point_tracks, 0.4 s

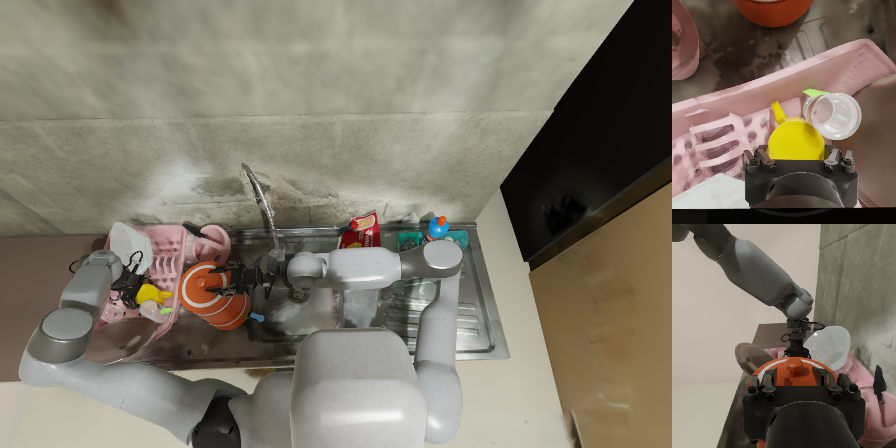R -368 167 969, -95 15 29, 0 -88 47, 55. L -680 261 1199, -1 47 88, -22 86 -46, 77. Camera 1378, 1 -47 -88
0: (245.6, 277.2, 0.935)
1: (207.4, 294.1, 0.951)
2: (212.2, 269.2, 0.987)
10: (129.6, 286.3, 1.093)
11: (140.9, 309.5, 1.177)
12: (153.8, 283.7, 1.221)

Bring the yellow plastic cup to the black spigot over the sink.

0: (258.0, 281.9, 0.935)
1: (219.6, 297.9, 0.953)
2: (222.4, 271.8, 0.979)
10: (126.2, 284.5, 1.076)
11: (138.7, 306.6, 1.163)
12: (150.3, 283.5, 1.202)
